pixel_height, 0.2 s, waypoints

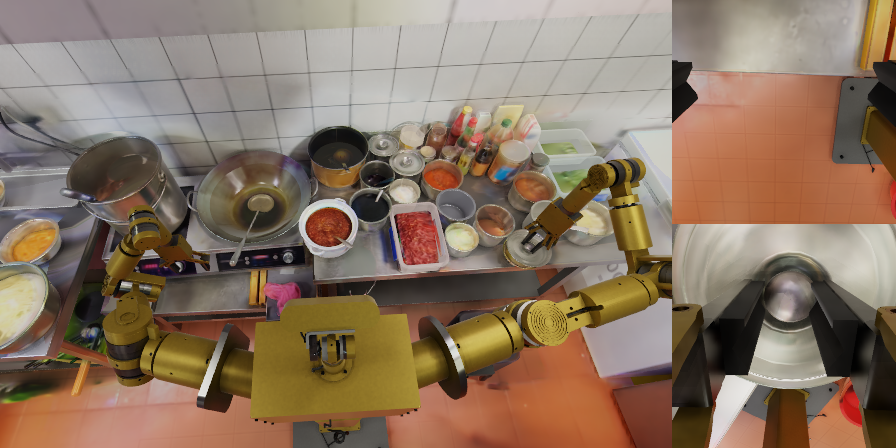R 639 1075 562, -1 100 1, 55 2 -84, 26. L -522 1152 513, 1 100 2, 100 -1 8, 91. Camera 1428, -1 85 52, 100 2 0

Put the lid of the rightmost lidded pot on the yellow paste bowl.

R528247339499500500474 L194270276500500500500
